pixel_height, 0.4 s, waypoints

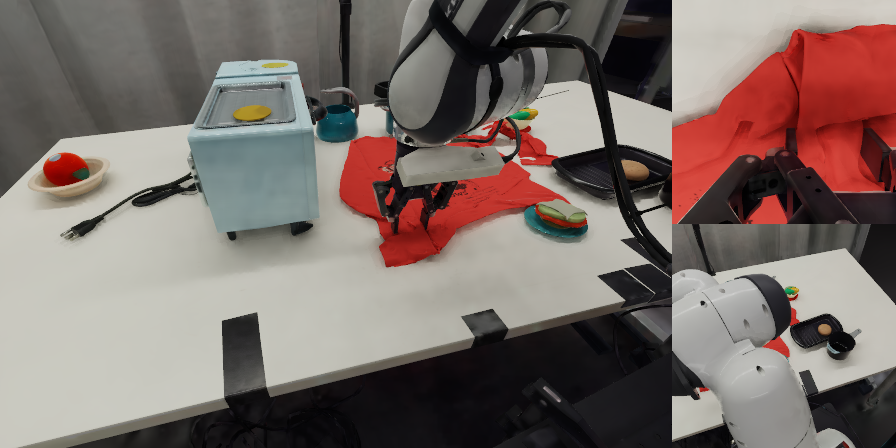R 121 374 465, 0 100 0, -99 0 -17, 51. Camera 391, -2 62 78, 100 3 0

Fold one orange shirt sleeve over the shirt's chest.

R407226010501500500460
